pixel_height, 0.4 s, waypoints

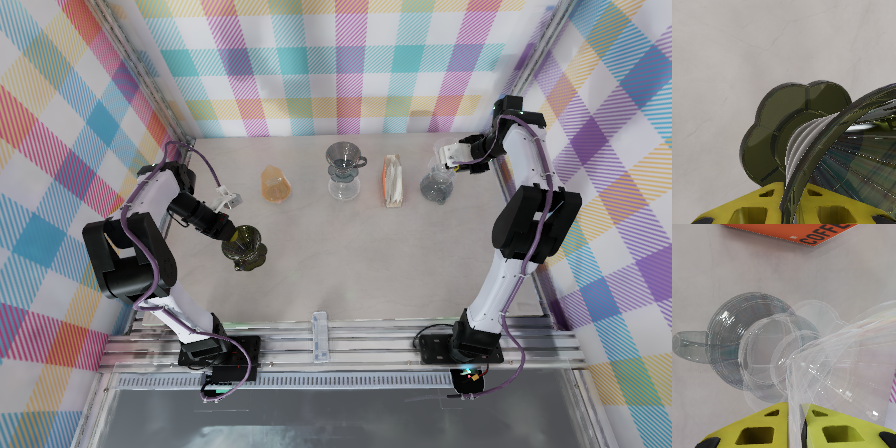R 335 674 583, -31 88 36, -17 -43 89, 5. L -290 729 382, 50 86 -10, 73 -48 -49, 4. Camera 854, -1 87 50, 100 1 0

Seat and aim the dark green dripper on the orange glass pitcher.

R456163182501500499495 L233237125500500501496
